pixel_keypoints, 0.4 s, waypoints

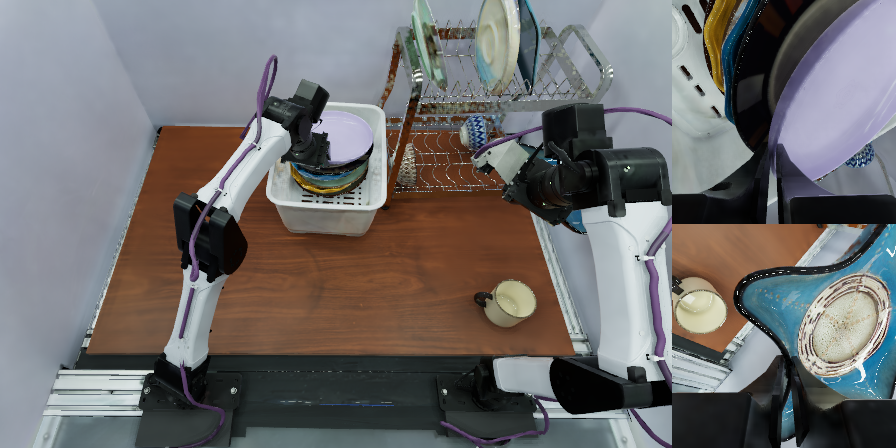R 362 -30 658, 15 2 99, 57 -82 -7, 6. L -28 -150 902, 8 11 99, 23 -97 8, 5. Camera 875, 2 -52 -85

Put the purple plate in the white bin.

R739466500703481500710467500 L482391523490400522486429518
